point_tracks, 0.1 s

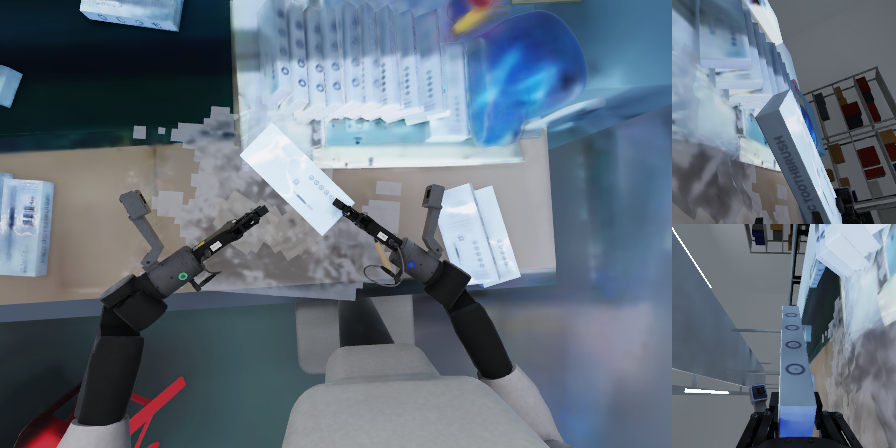R 7 -35 567, -82 -57 1, 0 2 100, 29. L -153 -23 574, 75 -59 28, 42 10 -90, 46. Camera 701, 0 -2 -100
0: (390.6, 241.2, 0.566)
1: (339.9, 204.8, 0.543)
2: (339.5, 207.0, 0.592)
10: (204.5, 250.0, 0.540)
11: (261.3, 213.4, 0.545)
12: (255.4, 211.3, 0.604)

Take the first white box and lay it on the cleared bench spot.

0: (390.8, 241.1, 0.566)
1: (340.1, 205.1, 0.550)
2: (339.8, 206.6, 0.584)
10: (216.3, 250.4, 0.555)
11: (263.8, 208.4, 0.535)
12: (266.1, 209.8, 0.605)
